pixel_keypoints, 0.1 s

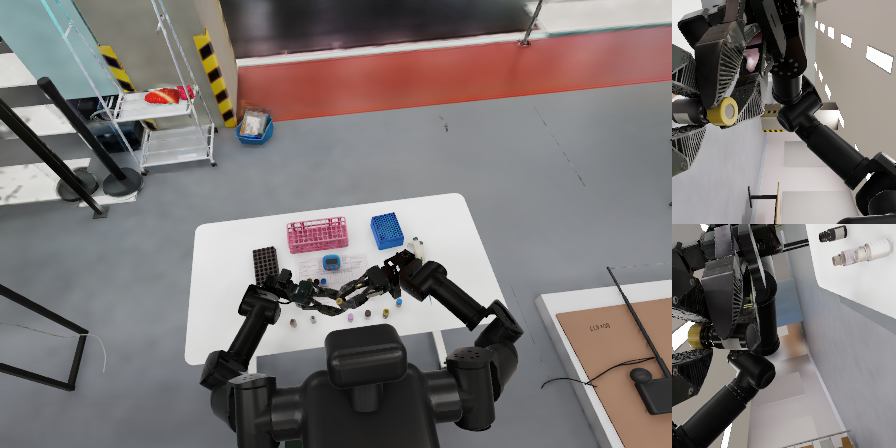R 15 247 1192, -87 47 -16, 43 57 -69, 22. L 26 267 1214, 94 22 -25, -32 81 -49, 22. Camera 1366, -3 -54 -84

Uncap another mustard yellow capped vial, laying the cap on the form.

R536586496502609492506618500 L474608501507627504509616499
